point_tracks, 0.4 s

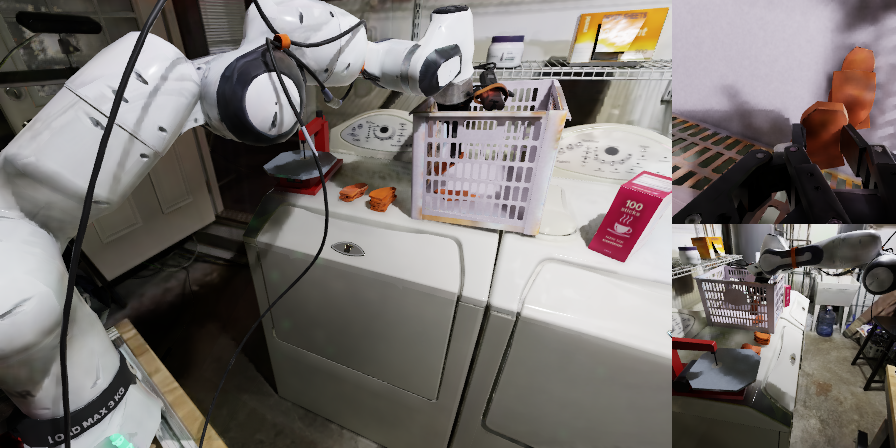R 312 -181 861, 28 66 70, -19 75 -64, 32. Camera 449, -4 -85 -52
0: (453.8, 114.0, 0.777)
1: (454.5, 148.8, 0.878)
2: (455.4, 161.2, 0.844)

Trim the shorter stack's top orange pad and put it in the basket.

0: (459.1, 129.6, 0.787)
1: (456.3, 167.0, 0.878)
2: (457.2, 171.7, 0.865)
